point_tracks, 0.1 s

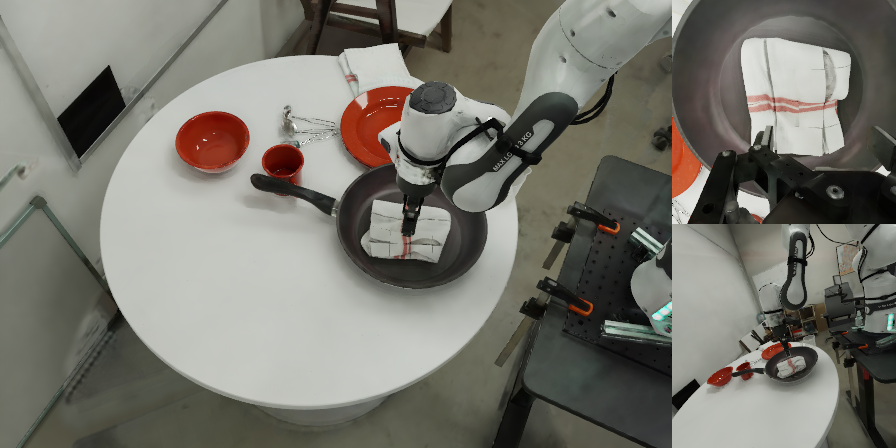R 145 -17 1283, -1 52 86, -19 84 -51, 88. Camera 1192, 0 -54 -84
0: (416.5, 180.2, 1.180)
1: (413.1, 193.0, 1.310)
2: (405.8, 238.4, 1.256)

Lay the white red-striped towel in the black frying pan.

0: (418.6, 173.4, 1.160)
1: (415.2, 188.6, 1.289)
2: (408.1, 233.9, 1.233)
